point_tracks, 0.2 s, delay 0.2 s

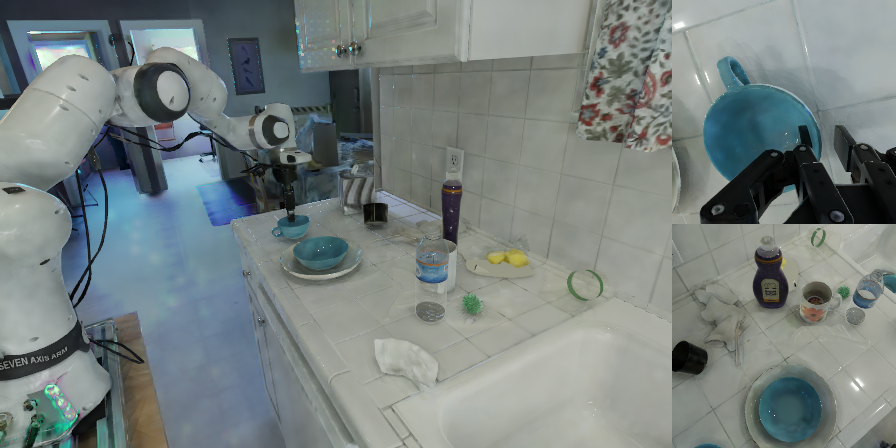R -144 -23 1211, 10 97 21, -18 -19 97, 27. Camera 482, -7 -92 -38
0: (286.6, 179.7, 1.186)
1: (291.7, 218.3, 1.189)
2: (290.8, 215.7, 1.234)

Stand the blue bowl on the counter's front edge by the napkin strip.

0: (286.1, 178.8, 1.184)
1: (291.1, 217.4, 1.186)
2: (290.2, 215.0, 1.231)
